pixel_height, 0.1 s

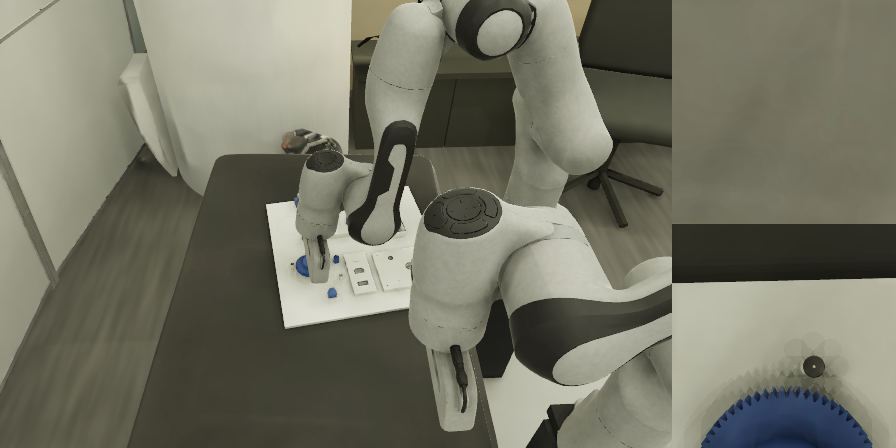R -54 882 767, -13 99 -2, -17 0 99, 33. L 136 615 345, 6 100 -2, -3 3 100, 77. Camera 919, 0 71 71, 100 0 0

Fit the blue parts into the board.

R312263031501500493490
